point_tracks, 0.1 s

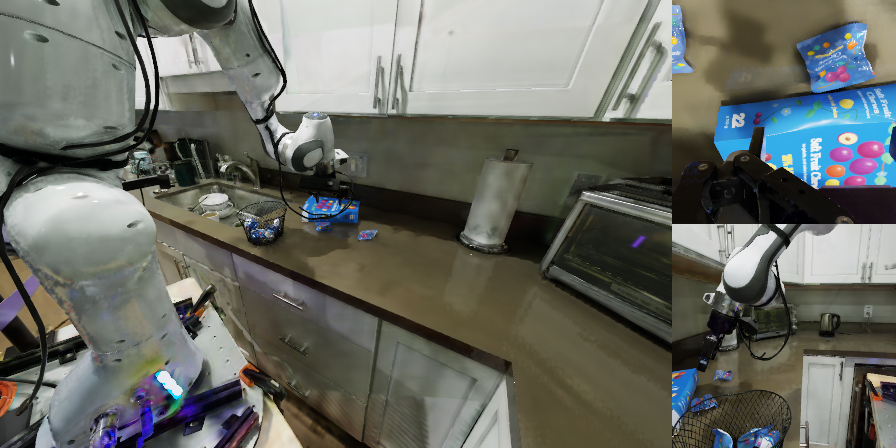R -26 -82 895, 9 65 75, -97 -12 21, 88. Camera 448, 1 -89 -45
0: (325.7, 179.0, 0.805)
1: (342.7, 204.6, 0.884)
2: (316.3, 201.9, 0.907)

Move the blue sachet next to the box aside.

0: (326.7, 178.9, 0.808)
1: (343.5, 204.3, 0.888)
2: (317.2, 201.6, 0.910)
